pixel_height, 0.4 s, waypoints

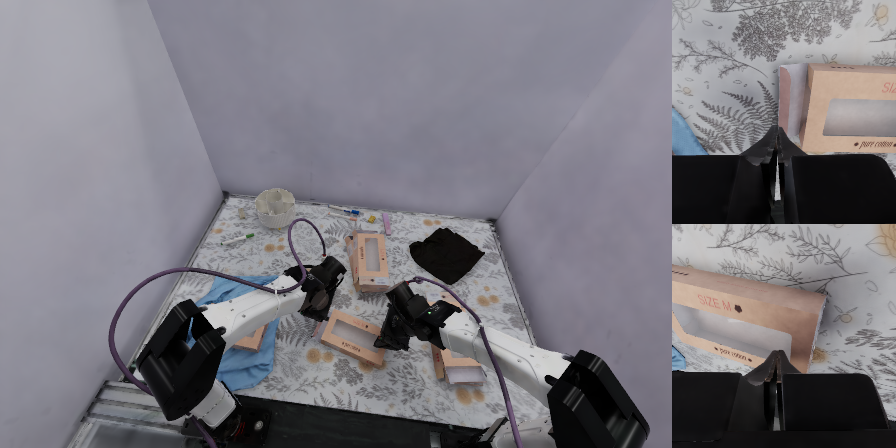R 141 757 242, -30 92 24, 87 37 -33, 0. L -27 743 307, 12 95 30, 94 -1 -33, 0. Camera 805, 2 75 66, 100 -3 0

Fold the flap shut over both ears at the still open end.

R382345037497501494500 L323314069501505492500
